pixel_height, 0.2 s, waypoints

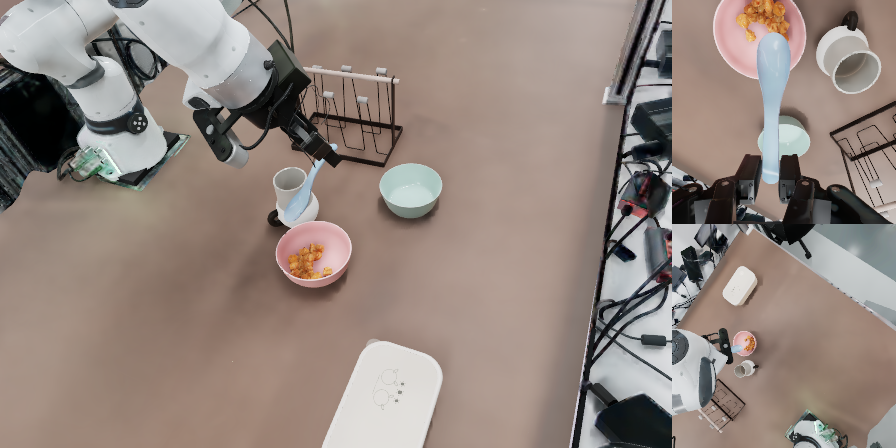R -76 508 596, 41 88 25, -50 -1 87, 16. Camera 741, -9 75 66, 99 12 0

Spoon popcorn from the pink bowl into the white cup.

R346178178489500518484
